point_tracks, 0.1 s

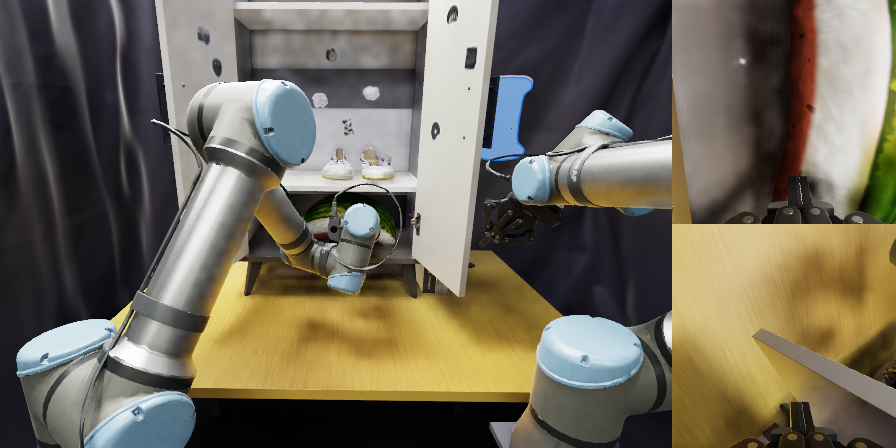R 326 41 828, -49 68 54, -77 -63 9, 0. L 89 35 1104, 10 13 99, 1 -99 13, 0. Camera 532, 1 -96 -28
0: (526.7, 204.0, 0.763)
1: (488.4, 245.8, 0.827)
2: (481.0, 240.0, 0.829)
10: (365.6, 231.5, 0.986)
11: (366.5, 232.5, 1.106)
12: (366.5, 239.4, 1.103)

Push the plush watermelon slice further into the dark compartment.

0: (516.7, 200.7, 0.818)
1: (476.3, 237.7, 0.876)
2: (470.1, 231.9, 0.875)
10: (370.7, 229.1, 1.017)
11: (372.9, 229.4, 1.136)
12: (372.9, 236.1, 1.134)
